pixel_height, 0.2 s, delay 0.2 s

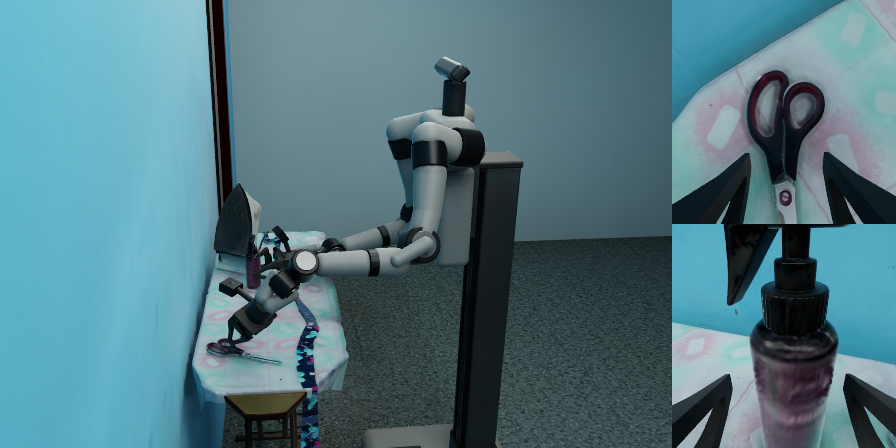R -235 804 1823, -91 9 -40, -40 0 92, 75. L -231 811 1448, -53 79 30, 49 0 87, 48. Camera 861, 0 34 94, 100 0 0

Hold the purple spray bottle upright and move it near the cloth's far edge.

R254270056500500499477 L246306100493547492519
